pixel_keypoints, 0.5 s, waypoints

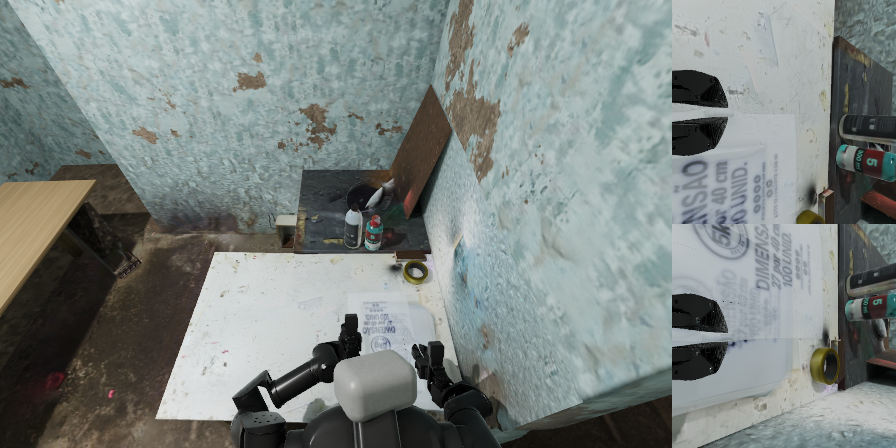R 325 486 1203, -3 -16 99, 100 -2 2, 9. L 53 419 1265, -1 -15 99, 100 -2 1, 9. Camera 1353, 0 -67 -75

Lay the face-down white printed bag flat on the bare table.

R541706537531680532536680533 L466682516468658514464659513
